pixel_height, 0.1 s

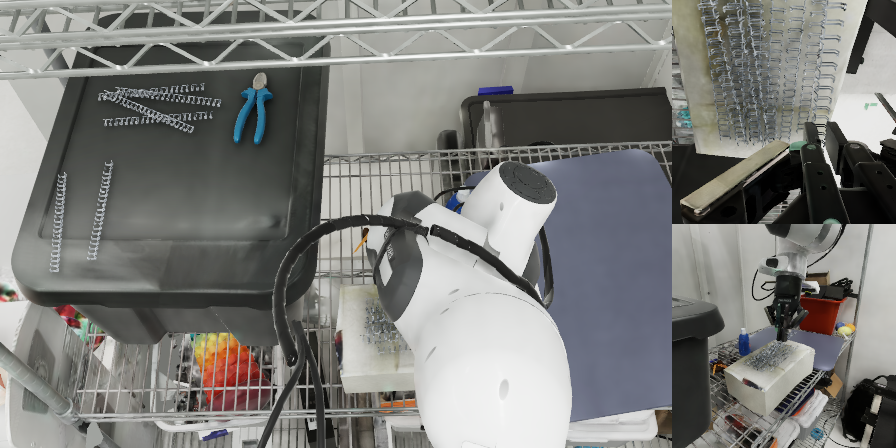R 70 969 436, -30 95 -7, 11 -4 -99, 12. Camera 1150, -5 84 54, 100 6 0

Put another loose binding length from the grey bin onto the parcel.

R424321150505493498488
